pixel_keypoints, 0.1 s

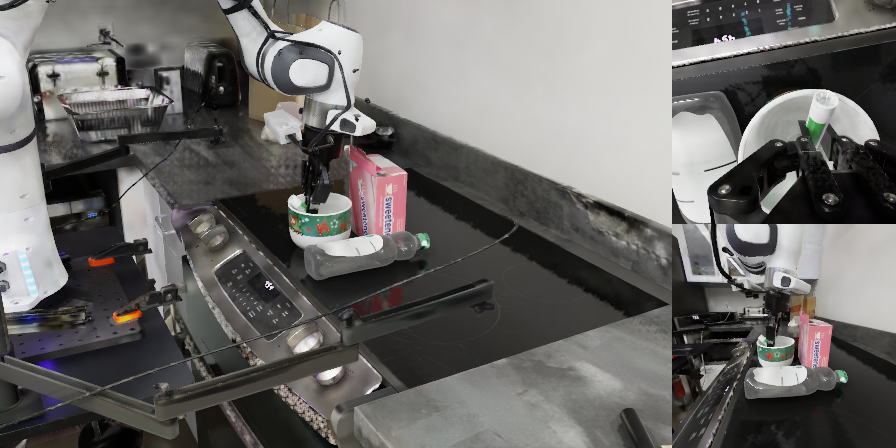R -49 -23 1358, -17 92 34, -29 -38 88, 18. Camera 584, 0 -92 -39

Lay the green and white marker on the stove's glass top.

R483373492474467498472463487
